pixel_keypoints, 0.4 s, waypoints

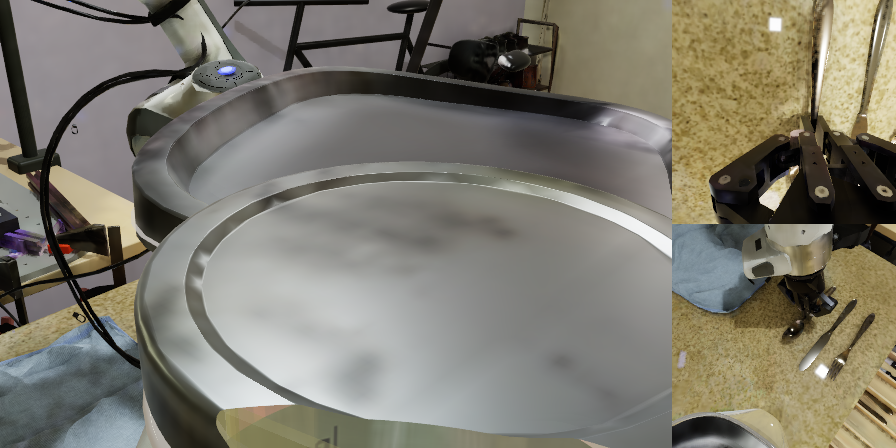R -62 131 916, 13 82 56, 65 -50 58, 9. Camera 530, 0 -91 -42

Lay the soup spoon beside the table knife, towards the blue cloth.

R435547497447666501458653495
